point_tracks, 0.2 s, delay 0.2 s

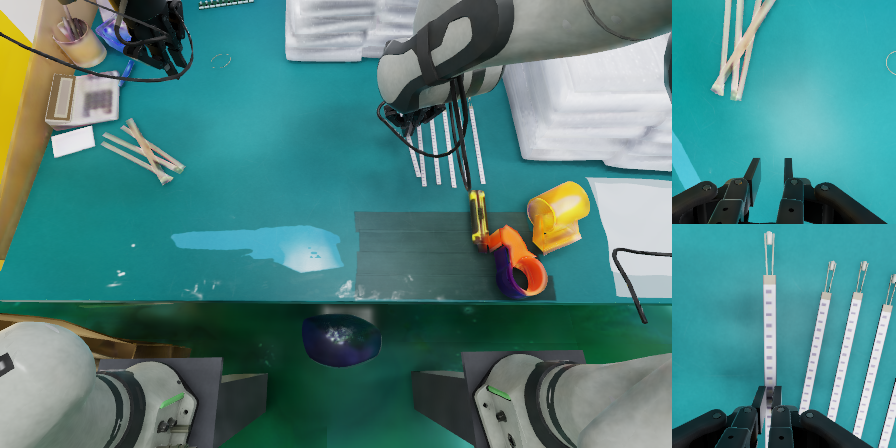R 166 -218 786, 1 34 94, 99 -15 4, 10. L -292 -287 620, 0 37 93, 35 -87 34, 24. Camera 704, 0 -37 -93
0: (419.3, 92.9, 0.673)
1: (401.5, 130.3, 0.785)
2: (414.3, 128.6, 0.787)
10: (139.7, 1.9, 0.508)
11: (181.4, 57.6, 0.627)
12: (169.1, 74.8, 0.612)

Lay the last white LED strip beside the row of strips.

0: (420.1, 100.7, 0.699)
1: (404.7, 134.8, 0.812)
2: (413.1, 134.9, 0.812)
10: (139.7, 1.9, 0.508)
11: (181.4, 57.5, 0.627)
12: (169.0, 74.9, 0.612)
